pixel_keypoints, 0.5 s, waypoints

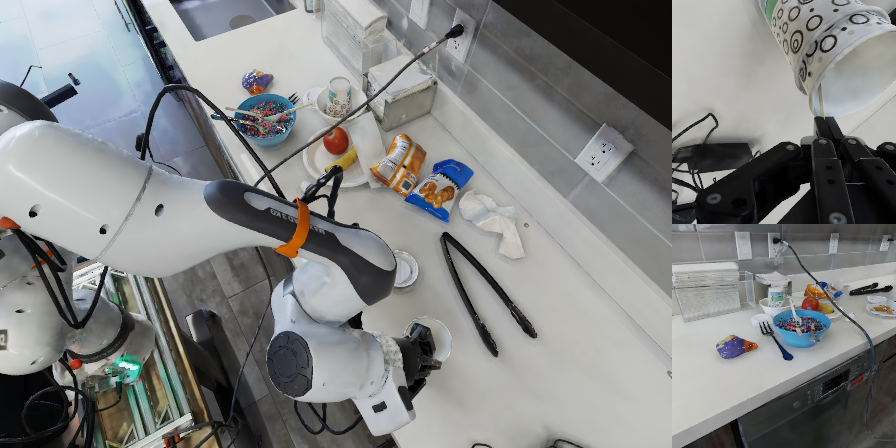R 167 242 689, 64 26 73, 31 -95 7, 4. Camera 880, 0 -51 -86

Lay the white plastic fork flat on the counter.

R559706479596715481599699481
